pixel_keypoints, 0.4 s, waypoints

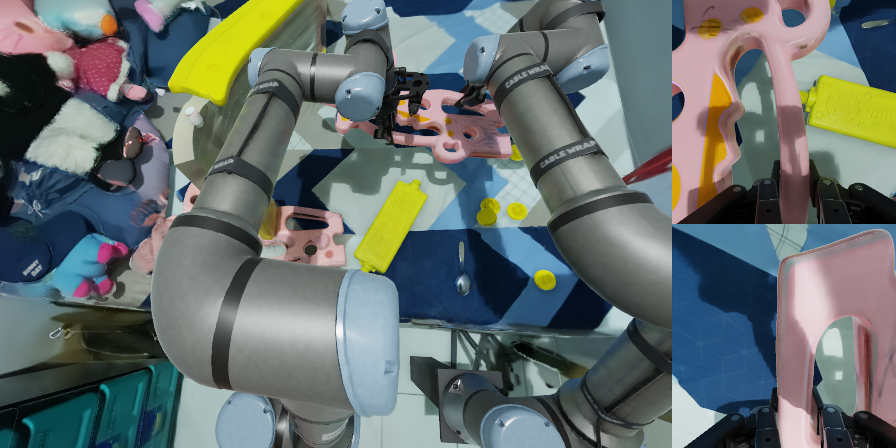R 338 -336 757, -26 21 94, -32 90 -29, 30. L 142 -227 730, 31 37 88, -28 92 -28, 27. Camera 810, -3 -30 -95

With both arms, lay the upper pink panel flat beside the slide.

R654300641625334616623342628 L557345649561391634562383623
